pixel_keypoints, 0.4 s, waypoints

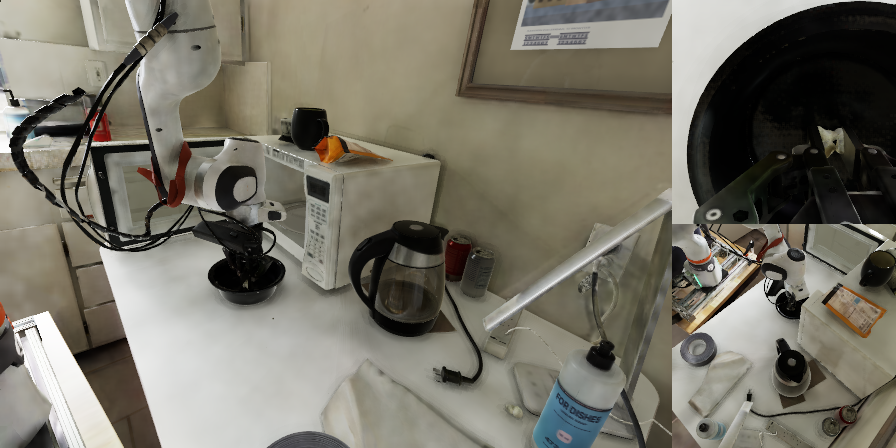R -215 143 809, -7 92 39, -90 -23 38, 20. Camera 483, 7 -92 -39

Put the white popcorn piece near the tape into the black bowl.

R411521500422592496404582503
